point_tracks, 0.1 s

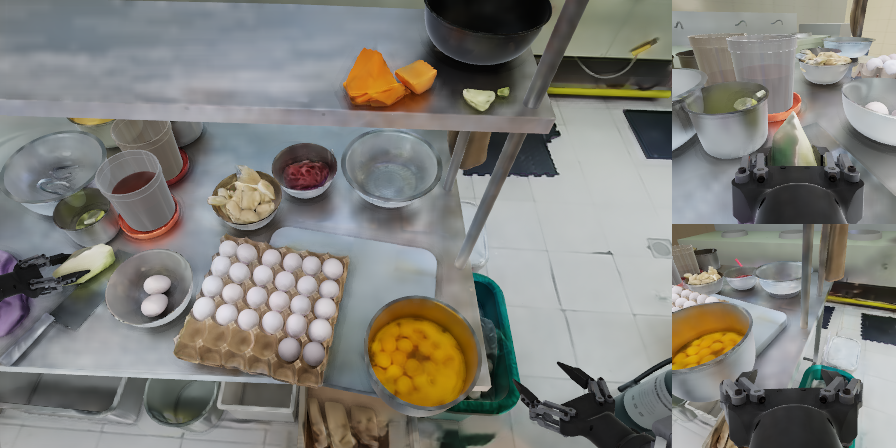R 339 251 725, -29 -30 91, 94 -25 22, 89. L -585 91 985, 69 -26 68, 66 60 -45, 56. Camera 882, 0 -58 -81
0: (597.1, 424.1, 0.616)
1: (509.7, 383.3, 0.714)
2: (563.9, 362.5, 0.737)
10: (18.2, 282.2, 0.904)
11: (87.2, 274.7, 0.968)
12: (74.1, 253.5, 1.002)

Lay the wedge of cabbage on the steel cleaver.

0: (596.9, 424.0, 0.616)
1: (509.4, 383.4, 0.714)
2: (564.1, 362.4, 0.737)
10: (18.5, 281.6, 0.903)
11: (89.1, 276.6, 0.965)
12: (72.8, 250.7, 1.006)
